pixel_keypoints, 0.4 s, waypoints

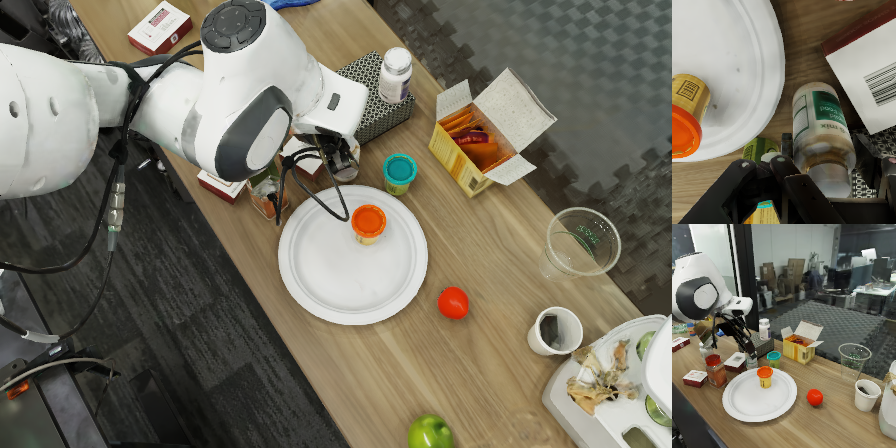R 13 -108 874, 33 25 91, -34 -87 36, 43. Camera 833, 0 -38 -93

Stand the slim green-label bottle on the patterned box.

R479342500510401509505383492
